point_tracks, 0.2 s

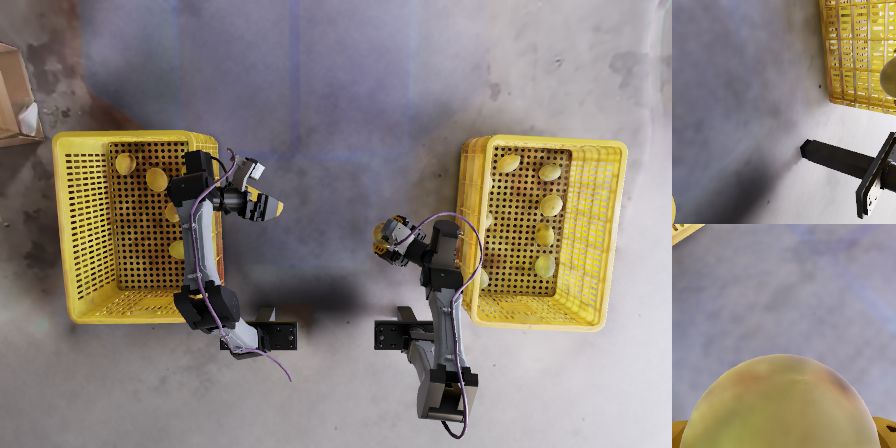R 121 24 1244, -70 -40 60, 53 -85 5, 58. L -161 -56 1193, 77 0 64, 61 30 -74, 83. Camera 1500, 0 14 -99
0: (422.6, 254.6, 1.172)
1: (376.0, 246.9, 1.242)
2: (392.4, 220.6, 1.246)
10: (223.0, 199.1, 1.117)
11: (280.1, 206.7, 1.155)
12: (258.3, 195.3, 1.231)

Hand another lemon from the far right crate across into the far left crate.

0: (406.0, 245.9, 1.169)
1: (357.2, 239.7, 1.222)
2: (369.3, 213.1, 1.221)
10: (238.3, 203.6, 1.109)
11: (295.6, 213.1, 1.140)
12: (274.5, 202.2, 1.221)
